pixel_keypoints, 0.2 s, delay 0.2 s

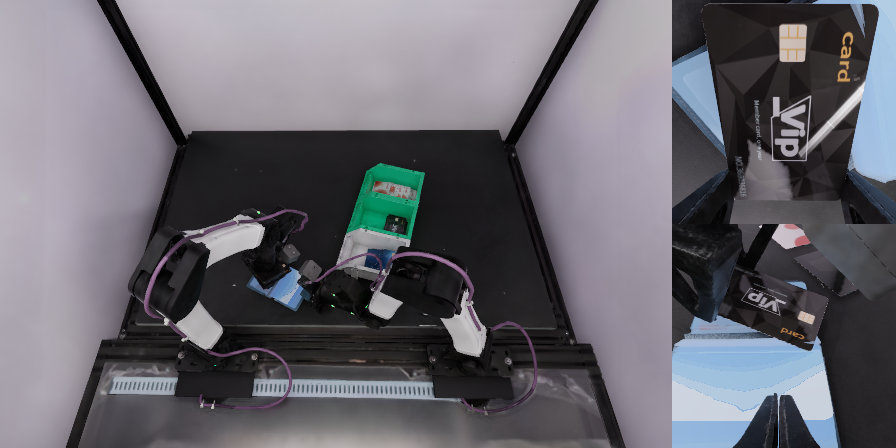R -91 159 998, -78 -16 60, 50 -75 44, 0. L -196 143 999, -16 55 82, 63 69 -35, 53. Camera 965, -2 -51 -86

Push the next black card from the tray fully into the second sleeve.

R501606500 L428548499436593500422567498
